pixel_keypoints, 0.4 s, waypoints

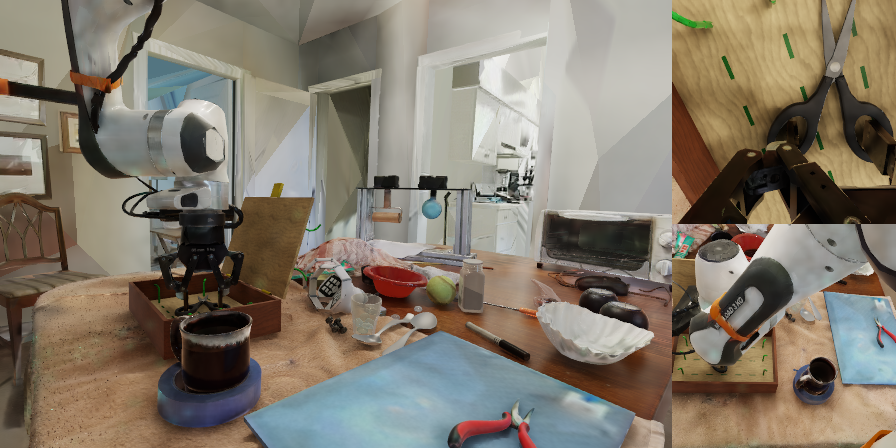R -235 145 615, -2 100 7, 94 0 35, 48. Camera 233, 3 -100 -9

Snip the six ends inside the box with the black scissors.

R367521499349625499387620496
